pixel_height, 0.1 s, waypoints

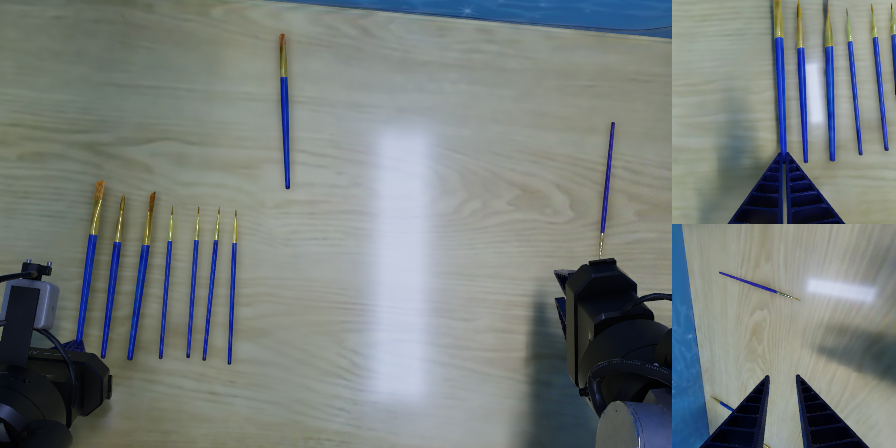R 221 878 73, -3 87 50, 11 50 -86, 28. L -270 944 20, 5 90 43, 100 -1 -10, 5. Camera 971, 0 99 15, 100 0 0

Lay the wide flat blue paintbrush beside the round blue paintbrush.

R575265086484548522499 L073352013499500501513
